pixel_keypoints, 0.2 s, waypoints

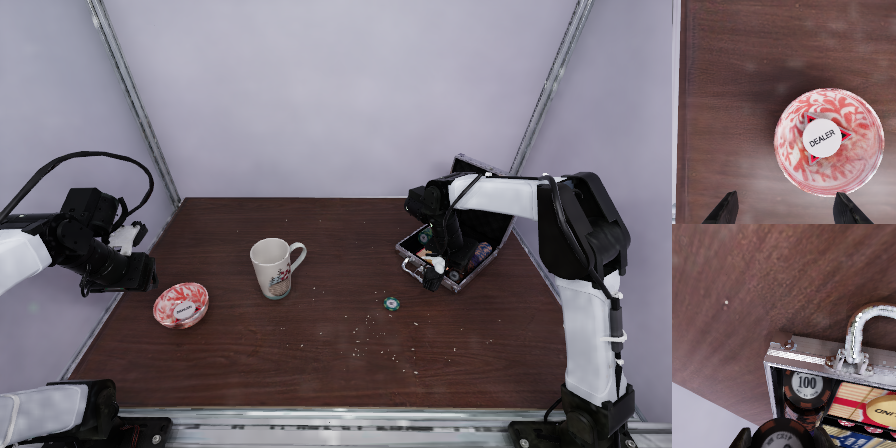R 297 104 774, 42 65 63, -64 -28 72, 38. L -400 121 642, -1 45 89, 100 -2 2, 57. Camera 652, 0 -77 -63

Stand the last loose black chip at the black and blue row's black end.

R610514499627565508611554497 L267559500322588499287589500
